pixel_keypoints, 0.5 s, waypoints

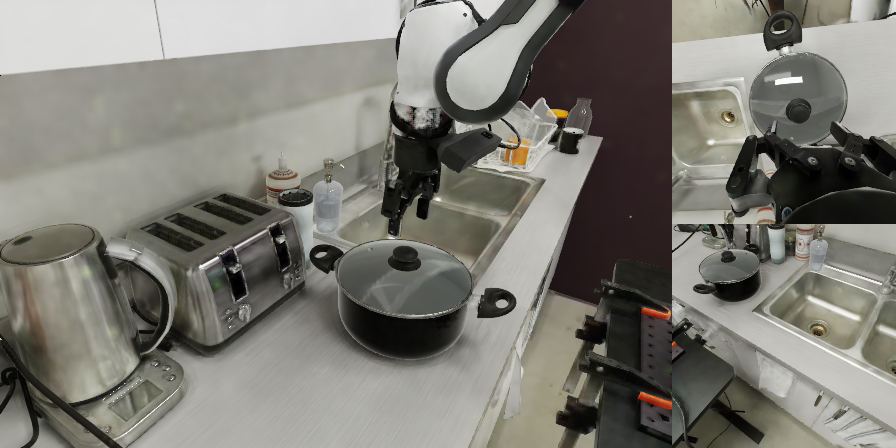R 124 6 718, -2 88 47, -64 35 -68, 88. Camera 537, 2 -89 -46

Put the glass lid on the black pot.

R599365447605459451574489443
